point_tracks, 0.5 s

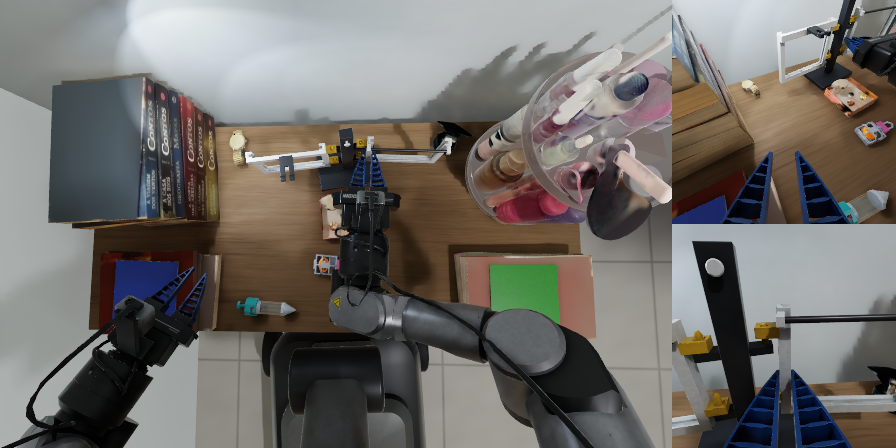R 61 -129 604, 5 -99 16, 100 4 -5, 10. L -245 94 558, 39 -75 54, 91 42 -8, 22. Camera 700, -5 -7 -100
0: (366.4, 218.4, 0.585)
1: (360.3, 155.9, 0.605)
2: (376.4, 156.4, 0.604)
10: (147.1, 342.3, 0.493)
11: (206.3, 282.7, 0.556)
12: (185.4, 272.3, 0.560)

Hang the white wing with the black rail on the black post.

0: (366.0, 218.6, 0.593)
1: (363.0, 156.9, 0.612)
2: (373.4, 157.2, 0.611)
10: (147.0, 342.2, 0.493)
11: (206.2, 282.6, 0.556)
12: (185.2, 272.2, 0.560)
